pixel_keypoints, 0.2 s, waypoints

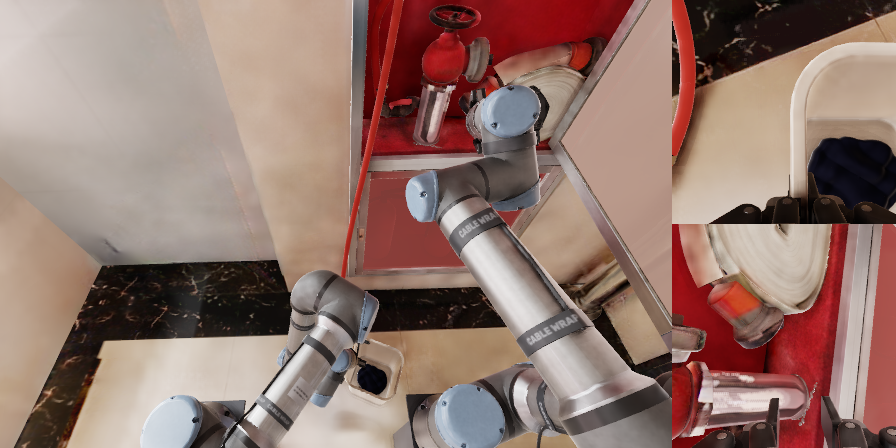R 333 -239 779, 23 -22 95, 18 97 18, 32. L 68 551 1331, 19 37 91, 93 24 -29, 7. Camera 1570, -2 -62 -79

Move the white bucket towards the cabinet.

R615309561597307557596334556 L512700497519701498514699496
